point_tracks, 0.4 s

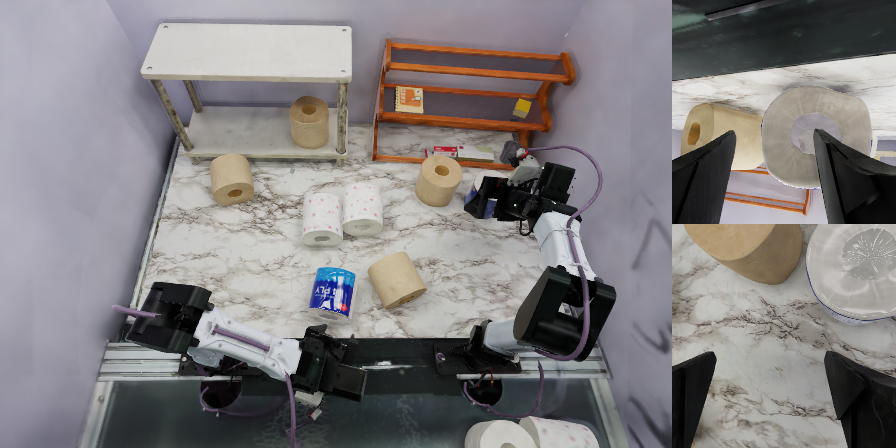R 377 -45 963, -31 -30 90, 94 2 33, 90. L 2 261 880, 20 7 98, -94 -27 22, 64. Camera 958, 0 -49 -87
0: (519.1, 220.0, 0.855)
1: (466.1, 205.5, 0.945)
2: (501.0, 207.1, 0.982)
10: (324.8, 348.6, 0.763)
11: (319.9, 329.9, 0.889)
12: (353.9, 342.0, 0.871)

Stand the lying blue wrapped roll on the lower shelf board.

0: (519.1, 220.1, 0.855)
1: (466.1, 205.5, 0.945)
2: (501.0, 207.1, 0.982)
10: (336.2, 338.1, 0.784)
11: (325.1, 321.5, 0.908)
12: (359.3, 329.8, 0.897)
